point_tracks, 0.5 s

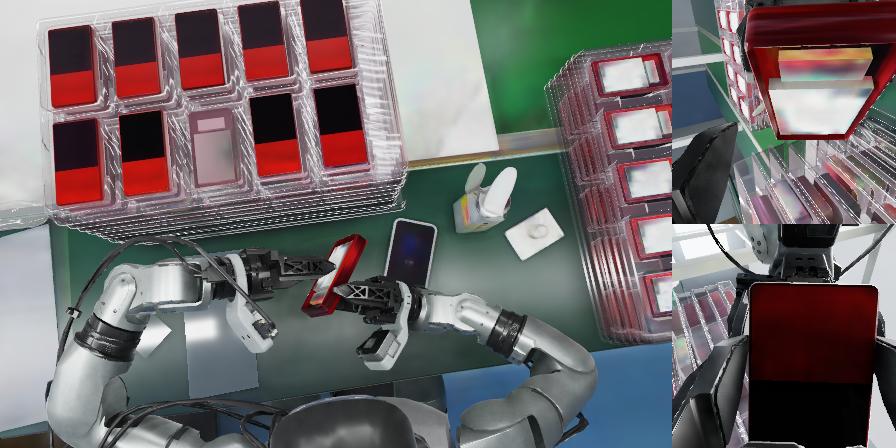R -8 90 642, -88 -18 -44, 47 -24 -85, 59. L -30 60 636, 87 -2 49, -47 24 85, 80. Camera 864, 0 -17 -99
0: (405.9, 304.0, 0.695)
1: (316.3, 297.3, 0.676)
2: (344.6, 289.8, 0.609)
10: (219.7, 278.0, 0.577)
11: (296.8, 277.2, 0.678)
12: (330.6, 264.7, 0.593)

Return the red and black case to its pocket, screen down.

0: (405.8, 303.9, 0.695)
1: (323.0, 295.4, 0.659)
2: (336.7, 291.8, 0.626)
10: (247.3, 274.0, 0.595)
11: (318.3, 272.5, 0.695)
12: (353.2, 260.1, 0.614)
